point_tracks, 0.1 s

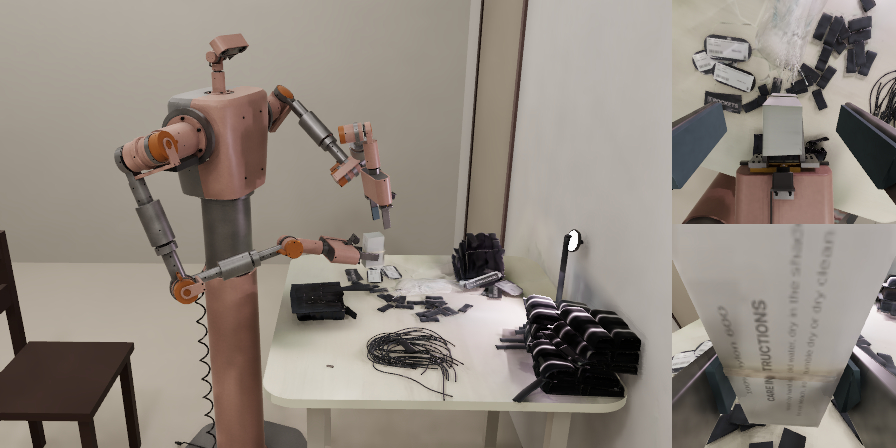R 113 96 1980, 91 13 40, 35 31 -89, 41. L 141 -12 1953, 16 90 39, 33 33 -88, 77. Camera 917, 0 -94 -34
0: (337.3, 250.1, 1.932)
1: (367.8, 251.0, 2.008)
2: (375.5, 257.8, 1.953)
10: (376.1, 184.4, 1.905)
11: (387.6, 225.3, 1.910)
12: (375.2, 215.2, 1.996)

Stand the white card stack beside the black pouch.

0: (335.7, 257.3, 1.910)
1: (368.0, 257.4, 1.978)
2: (374.3, 262.8, 1.933)
10: (376.1, 184.4, 1.905)
11: (387.6, 225.3, 1.909)
12: (375.2, 215.2, 1.996)
